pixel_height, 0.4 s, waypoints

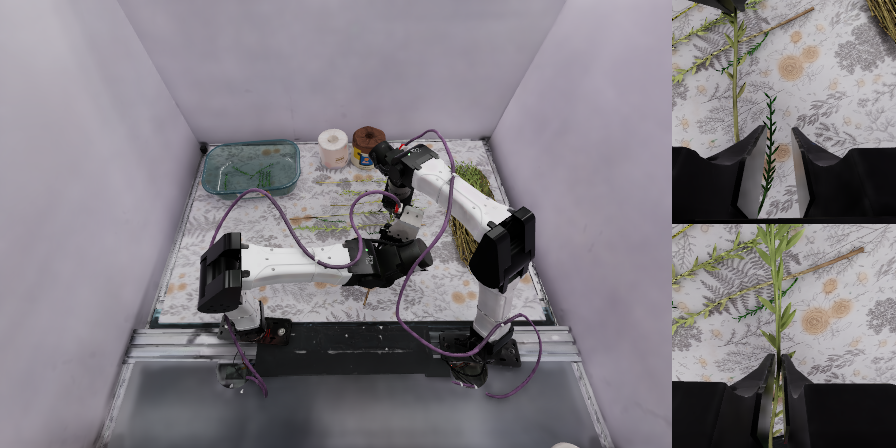R 150 704 471, 14 92 36, 94 -1 -33, 6. L 133 683 334, 35 57 74, 90 1 -43, 22. Camera 850, -2 86 52, 100 3 0

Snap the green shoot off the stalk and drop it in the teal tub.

R394209146500500500494 L392250146500499501501
